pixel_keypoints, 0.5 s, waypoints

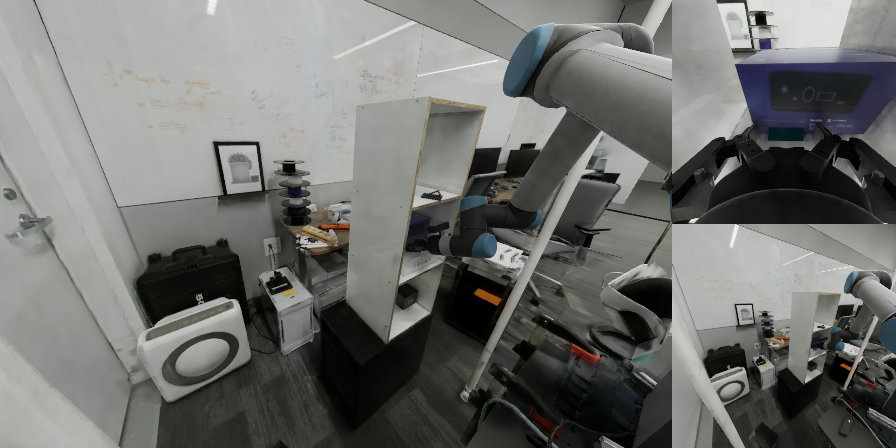R 308 84 888, -51 6 86, 84 -19 51, 85. Camera 216, 2 -91 -40

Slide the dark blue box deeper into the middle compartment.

R596530511563533510579524510
